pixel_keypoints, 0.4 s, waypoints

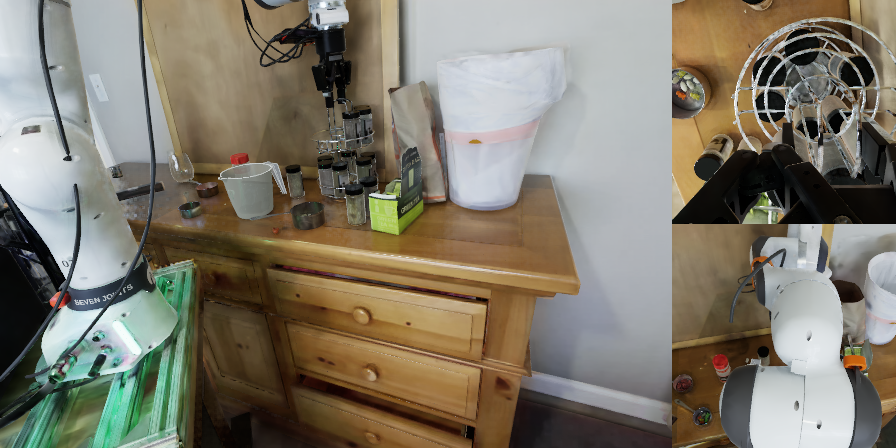R 0 -318 900, 11 89 45, 56 -43 71, 50. Camera 373, -11 -89 -44

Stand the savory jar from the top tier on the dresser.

R495221485493302488506297482
